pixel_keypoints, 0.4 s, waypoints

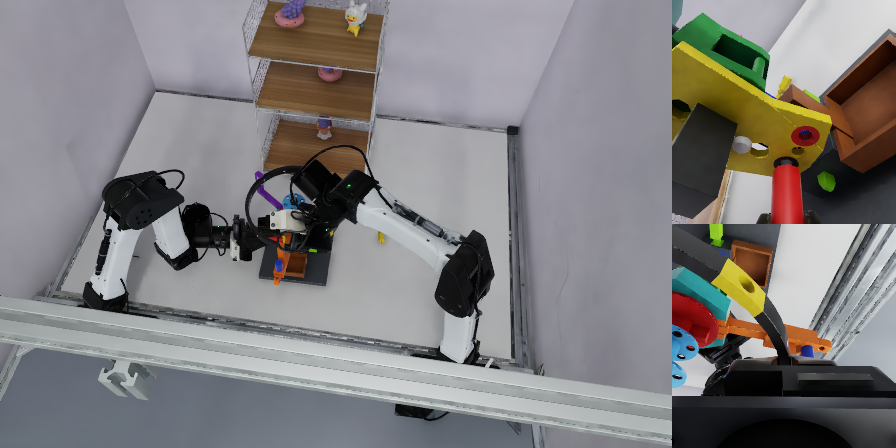R -86 46 1126, -52 47 71, 10 86 -50, 9. L -165 35 1327, 99 3 15, -8 93 37, 15. Camera 1202, 1 -54 -84

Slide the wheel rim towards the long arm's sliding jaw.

R488492500459525498460538502 L373520500421526499422515503
